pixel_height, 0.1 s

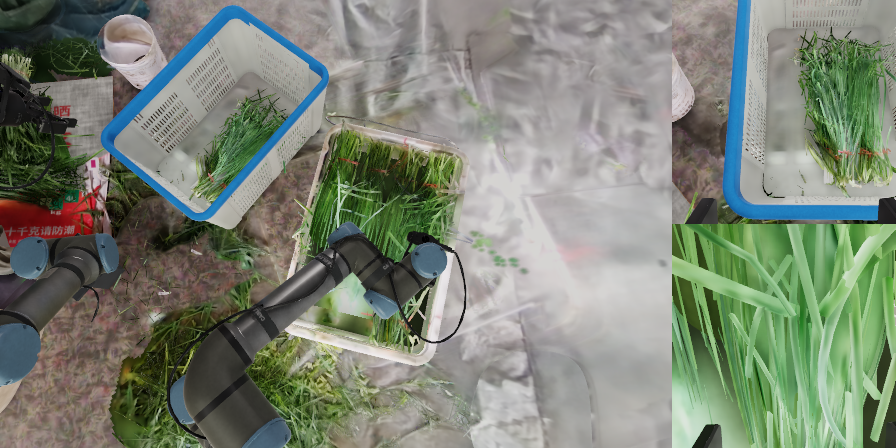R 195 1162 113, 0 100 0, 93 0 -37, 88. L -671 909 487, 28 87 40, 79 2 -61, 87. Camera 1537, 0 98 22, 100 0 0

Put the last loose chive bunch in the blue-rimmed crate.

R406271365500500500500
